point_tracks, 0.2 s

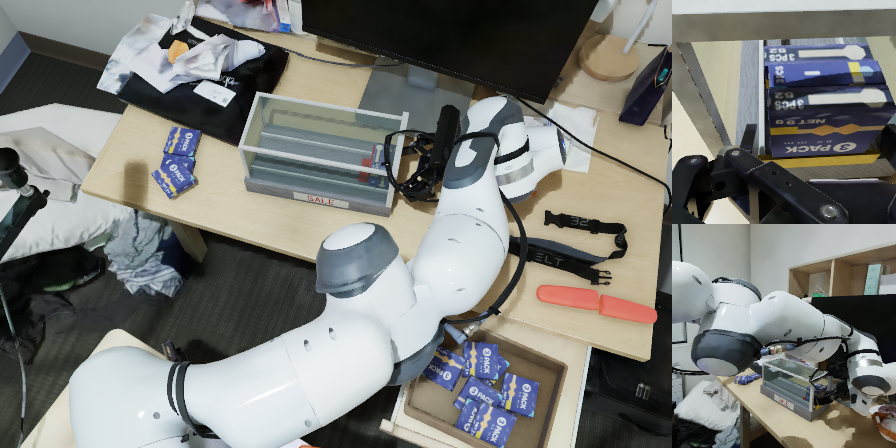R 121 -112 1216, -79 6 61, 26 -87 42, 88. Camera 1122, 0 -43 -90
0: (445.6, 163.3, 1.143)
1: (388.3, 192.2, 1.193)
2: (399.2, 149.5, 1.238)

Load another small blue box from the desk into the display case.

0: (464.5, 167.1, 1.117)
1: (404.5, 194.5, 1.170)
2: (417.2, 151.3, 1.214)
